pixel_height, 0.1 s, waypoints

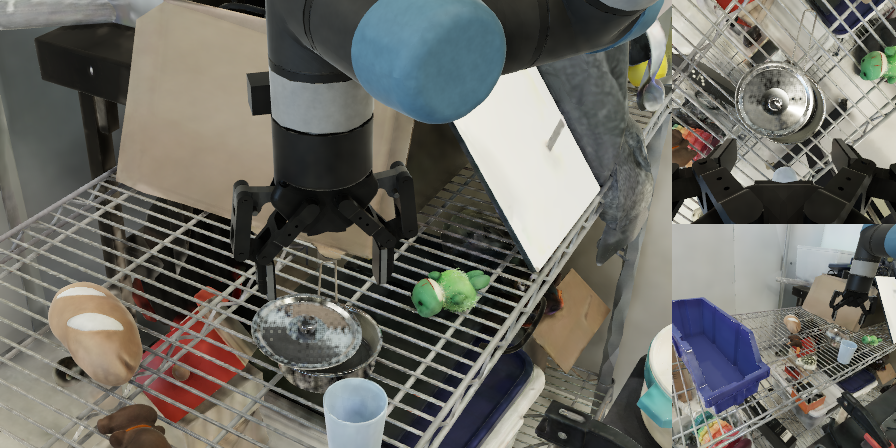R -9 451 593, 1 100 0, 98 -1 22, 85. Camera 558, 0 55 83, 100 0 0

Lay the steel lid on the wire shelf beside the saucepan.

R325285101499500500500
